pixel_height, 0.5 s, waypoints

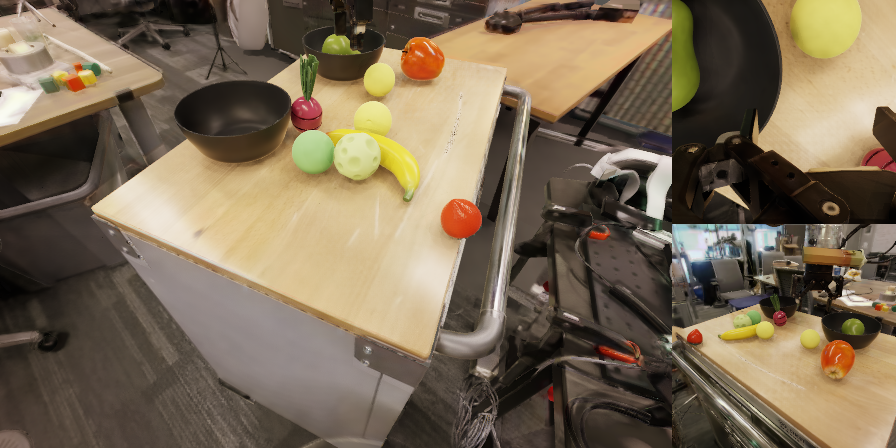R 20 205 623, 2 100 -4, 30 -4 -95, 83. Camera 300, 0 73 68, 100 0 0

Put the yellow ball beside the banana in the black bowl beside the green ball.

R375095074503444503501
